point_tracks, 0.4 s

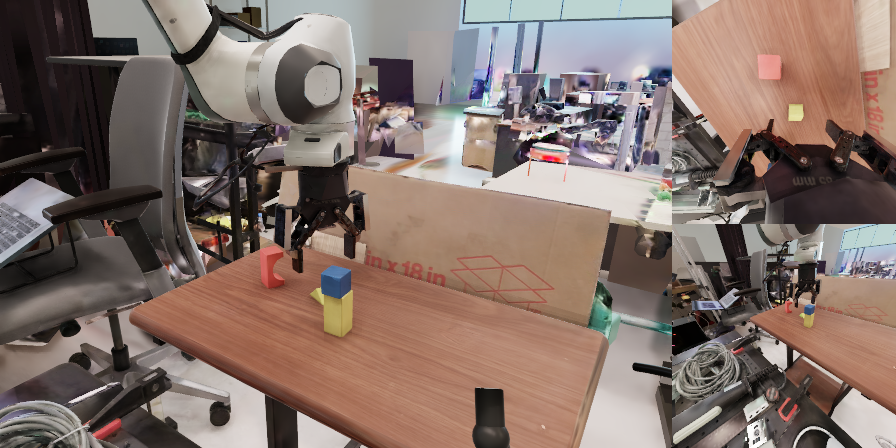R -18 62 739, 0 94 34, 84 -19 51, 88. Camera 369, 0 -94 -34
0: (323.5, 188.9, 0.698)
1: (293.1, 273.3, 0.712)
2: (353.5, 257.1, 0.767)

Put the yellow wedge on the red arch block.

0: (323.0, 203.2, 0.703)
1: (292.9, 286.8, 0.716)
2: (352.8, 269.7, 0.771)
